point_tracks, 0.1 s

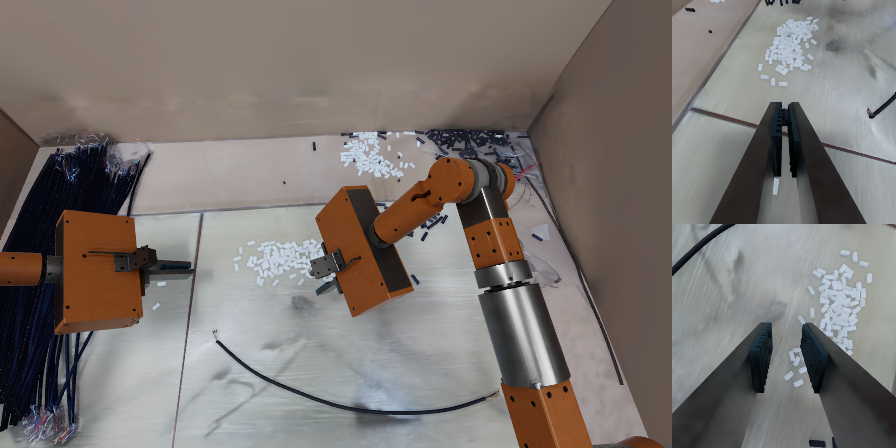R -22 91 567, -48 47 74, -35 -88 33, 23. L -253 76 568, 66 11 75, 31 86 -40, 4. Camera 615, 5 -43 -90
0: (361.7, 249.2, 0.478)
1: (327.0, 292.4, 0.560)
2: (318.1, 267.7, 0.575)
10: (94.8, 269.7, 0.479)
11: (182.0, 277.4, 0.563)
12: (180.1, 263.9, 0.573)

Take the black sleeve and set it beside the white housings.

0: (362.5, 247.0, 0.479)
1: (329.8, 290.8, 0.563)
2: (320.1, 266.2, 0.577)
10: (88.1, 269.7, 0.483)
11: (175.7, 274.5, 0.569)
12: (173.8, 263.5, 0.577)
